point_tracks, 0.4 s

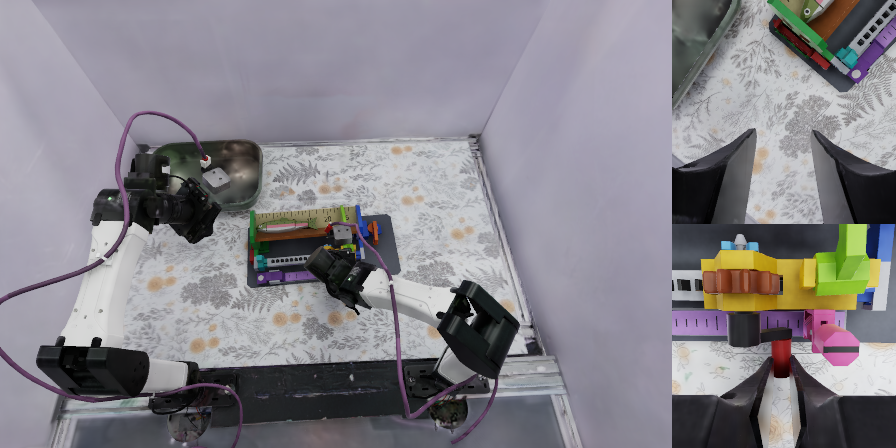R 7 133 958, -8 -19 98, 99 -9 6, 14. L -299 -2 821, 32 0 95, 70 67 -24, 45. Camera 966, 1 -48 -88
0: (343.2, 291.2, 0.840)
1: (332.3, 275.1, 0.957)
2: (345.2, 273.8, 0.959)
10: (162.7, 222.8, 0.707)
11: (212.8, 232.9, 0.813)
12: (195.1, 213.7, 0.829)

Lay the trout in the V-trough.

0: (343.2, 291.2, 0.840)
1: (335.0, 274.8, 0.957)
2: (342.5, 274.1, 0.958)
10: (166.7, 222.7, 0.705)
11: (220.2, 231.8, 0.804)
12: (203.3, 212.0, 0.824)
